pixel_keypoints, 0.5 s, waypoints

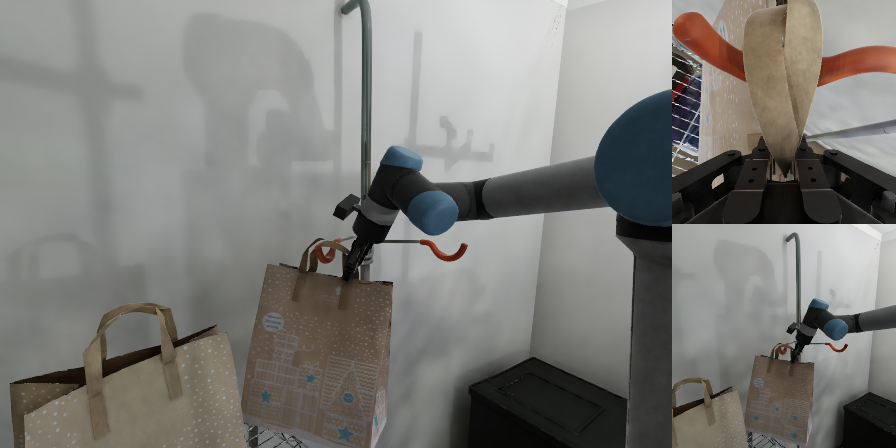R 31 111 893, -35 83 44, 35 -33 88, 10. Camera 596, 1 -98 -17

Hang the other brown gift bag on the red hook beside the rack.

R535515508514581515517575506
